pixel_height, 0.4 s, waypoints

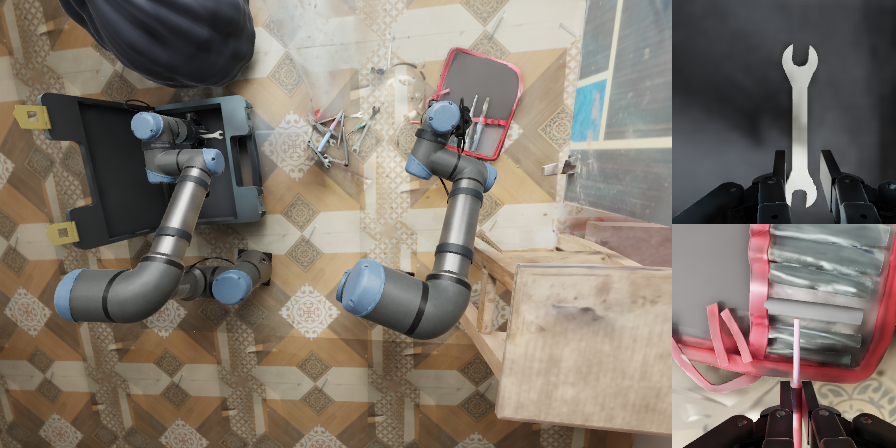R 175 1126 119, 4 100 6, -8 6 -99, 9. L -611 1132 89, 0 100 0, -9 0 100, 25. Camera 1175, -11 97 -20, 99 12 0

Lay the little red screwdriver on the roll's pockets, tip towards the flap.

R451126047491497497492 L206135042500500500499
